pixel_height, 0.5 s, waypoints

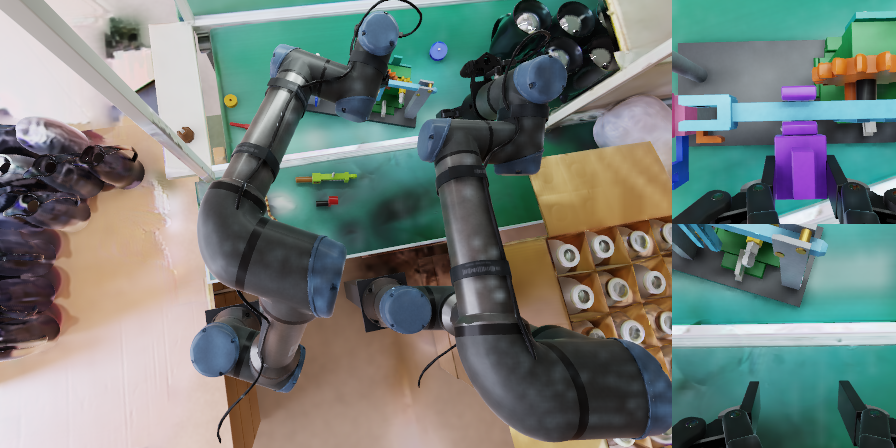R 366 736 392, -5 96 26, 98 0 18, 55. L 137 812 526, 4 96 26, 99 0 -13, 34. Camera 994, 8 99 15, 100 -8 0

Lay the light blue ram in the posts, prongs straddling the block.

R451120257500500500501 L360085182500500500466
